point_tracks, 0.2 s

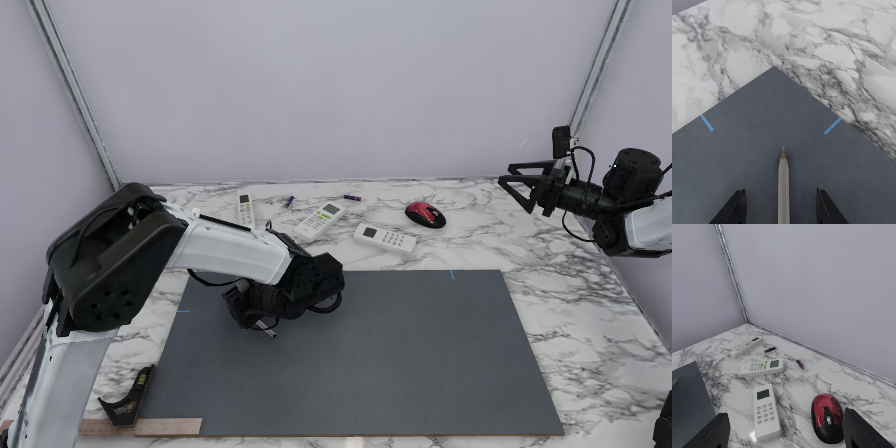R 320 -89 781, -82 -37 44, 56 -39 73, 68. L -180 128 781, -60 8 79, 67 -48 56, 40. Camera 656, -1 -76 -65
0: (581.0, 198.1, 0.728)
1: (504.2, 183.2, 0.749)
2: (516.9, 168.7, 0.813)
10: (269.0, 297.6, 0.686)
11: (250.4, 284.7, 0.798)
12: (224.2, 303.5, 0.764)

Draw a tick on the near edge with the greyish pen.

0: (580.9, 198.1, 0.728)
1: (504.2, 183.2, 0.749)
2: (516.9, 168.7, 0.813)
10: (271.1, 303.4, 0.694)
11: (252.7, 290.2, 0.806)
12: (227.0, 309.1, 0.773)
